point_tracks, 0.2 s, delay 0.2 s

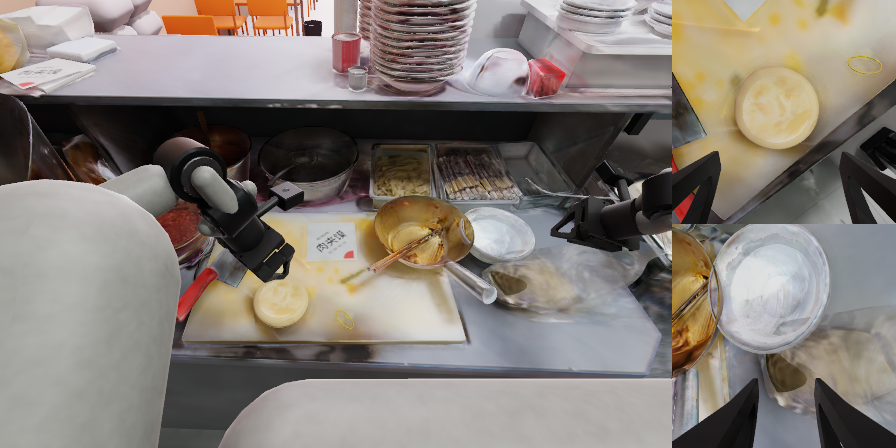R 427 20 619, -23 24 94, 94 31 16, 35. L -117 64 574, 19 52 83, 74 48 -47, 75. Base. Camera 633, 0 -70 -72
0: (634.4, 217.8, 0.506)
1: (552.5, 230.0, 0.615)
2: (577.1, 238.9, 0.624)
10: (237.9, 225.2, 0.474)
11: (286.8, 276.3, 0.551)
12: (250.9, 247.0, 0.596)
base: (0.000, 0.000, 0.000)

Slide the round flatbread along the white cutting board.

0: (634.4, 217.8, 0.506)
1: (552.3, 229.9, 0.615)
2: (577.2, 238.9, 0.624)
10: (237.8, 225.2, 0.474)
11: (286.7, 276.2, 0.551)
12: (250.9, 247.0, 0.596)
base: (0.020, 0.000, 0.000)
